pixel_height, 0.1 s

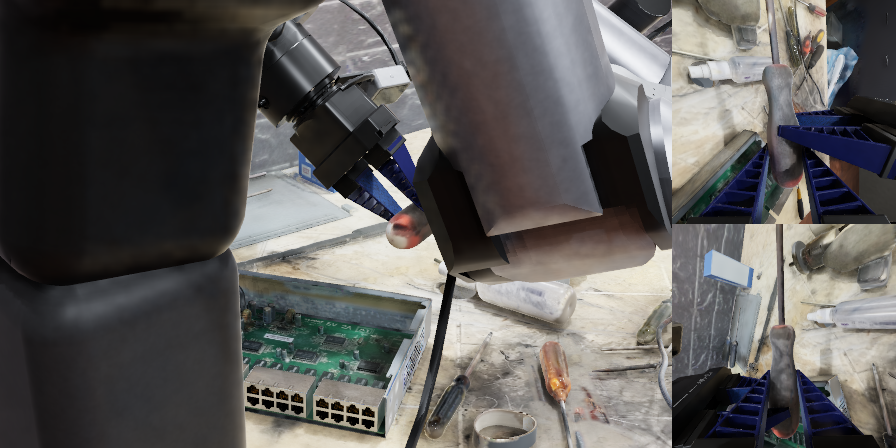R 105 413 929, -30 67 68, 61 69 -40, 31. L 81 418 912, 71 65 -26, 43 -70 -57, 36. Camera 544, 0 42 91, 100 0 0

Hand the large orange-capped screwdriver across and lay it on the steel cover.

R441204132500500501469 L419216126500500500464
